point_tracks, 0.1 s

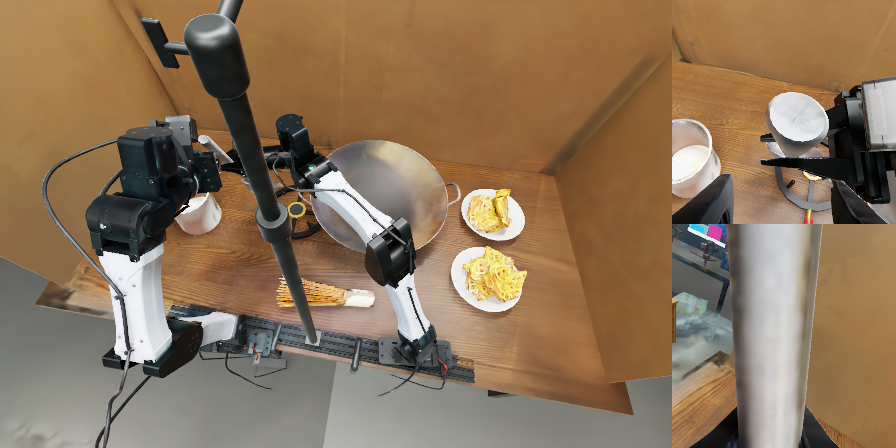R -263 -140 742, -99 11 -4, -11 -98 17, 17. L -258 -127 630, -1 -50 86, 99 -10 -5, 43. Camera 984, 0 -51 -86
0: (274.5, 158.5, 0.747)
1: (223.0, 171.1, 0.739)
2: (222.1, 156.1, 0.745)
10: (179.6, 183.6, 0.526)
11: (220.3, 157.8, 0.628)
12: (189.3, 161.3, 0.631)

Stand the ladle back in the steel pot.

0: (274.5, 158.5, 0.747)
1: (222.8, 167.7, 0.740)
2: (222.4, 159.5, 0.744)
10: (182.0, 176.1, 0.534)
11: (222.6, 151.4, 0.635)
12: (191.4, 154.8, 0.639)
